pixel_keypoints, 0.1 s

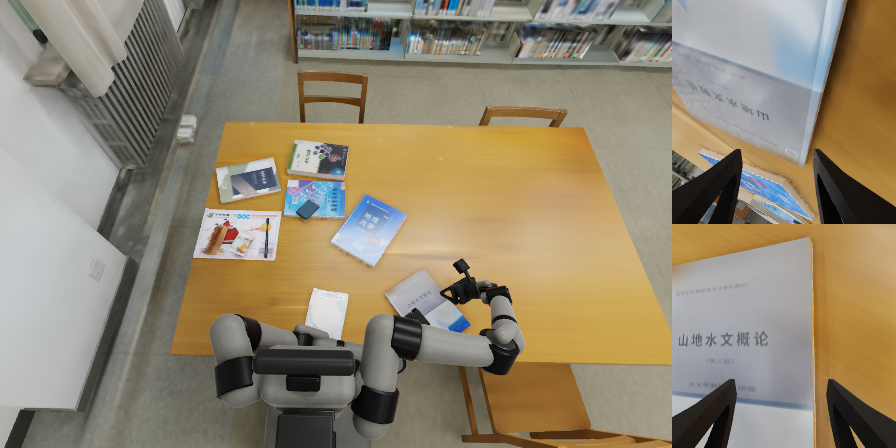R 406 242 1295, -54 16 82, 78 -26 57, 56. L 255 326 1239, 11 -7 99, -76 64 13, 46. Camera 1287, 2 -52 -85

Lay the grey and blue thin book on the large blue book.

R637605512604609514615600509 L575659517564651516580631515
